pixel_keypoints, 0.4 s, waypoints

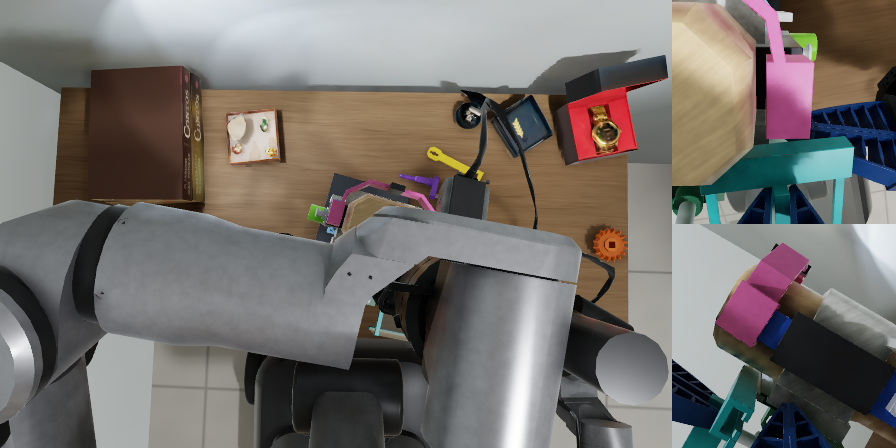R 112 60 572, -86 -46 -21, 6 -50 87, 0. L 95 75 527, 2 2 100, 98 22 -2, 8. Camera 858, -4 -6 -100

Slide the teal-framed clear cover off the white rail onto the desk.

R666635503591582505589567505 L602618501588597501571592500
